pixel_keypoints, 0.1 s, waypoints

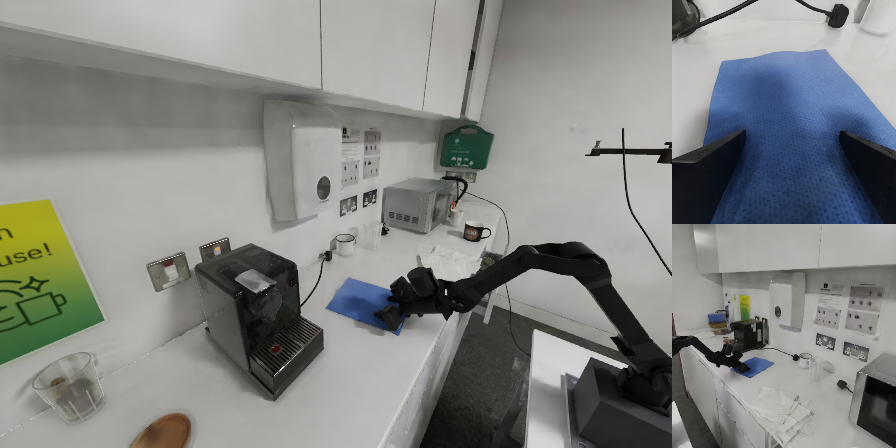R 159 272 766, -65 30 70, 63 -29 72, 86. Camera 546, 0 -93 -36

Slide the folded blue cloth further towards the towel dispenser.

R578617512539634511554608510
